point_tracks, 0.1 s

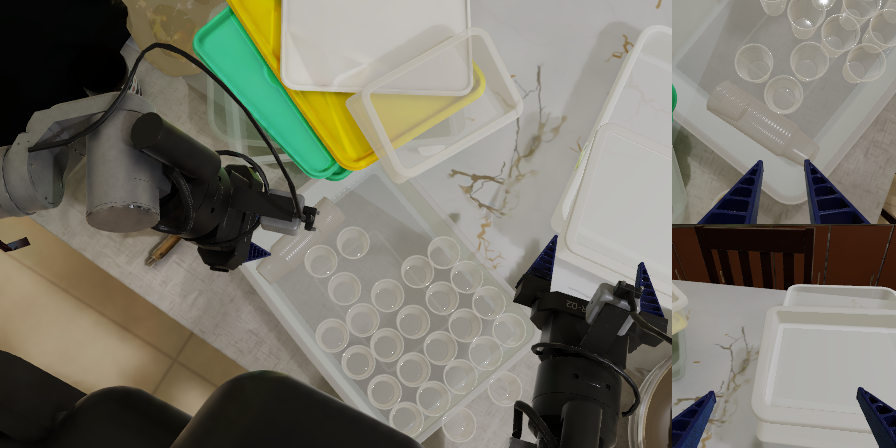R 311 38 917, 30 -82 49, 95 30 -6, 103. L -85 19 965, 46 29 84, -19 95 -23, 33. Camera 1065, 0 -23 -97
0: (583.5, 346.8, 0.858)
1: (547.3, 240.1, 0.921)
2: (648.2, 271.9, 0.913)
10: (211.5, 209.7, 0.864)
11: (263.7, 259.7, 0.959)
12: (272.7, 219.1, 0.971)

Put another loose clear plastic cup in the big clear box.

10: (210.3, 207.2, 0.866)
11: (263.1, 257.6, 0.960)
12: (271.6, 217.7, 0.973)
